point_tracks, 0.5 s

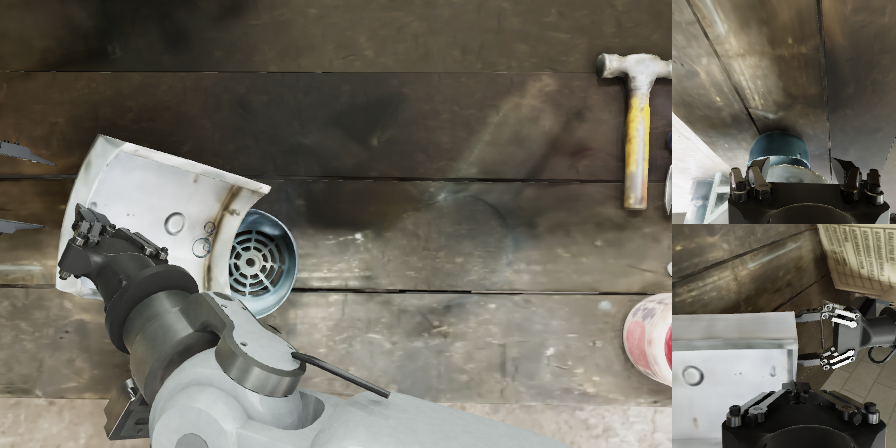R -251 -14 581, -59 -47 66, -66 -19 -73, 2. L -332 -33 664, 74 16 65, 18 -98 4, 71. Camera 804, -4 -4 -100
0: (123.3, 273.0, 0.502)
1: (91.2, 211.8, 0.589)
2: (69.2, 207.1, 0.573)
10: (-88.2, 171.1, 0.586)
11: (48.8, 154.6, 0.666)
12: (33.0, 234.1, 0.662)

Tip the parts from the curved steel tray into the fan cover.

0: (120.4, 272.8, 0.498)
1: (86.3, 210.1, 0.583)
2: (66.2, 205.9, 0.568)
10: (-88.3, 170.8, 0.586)
11: (48.7, 154.6, 0.666)
12: (33.0, 233.7, 0.662)
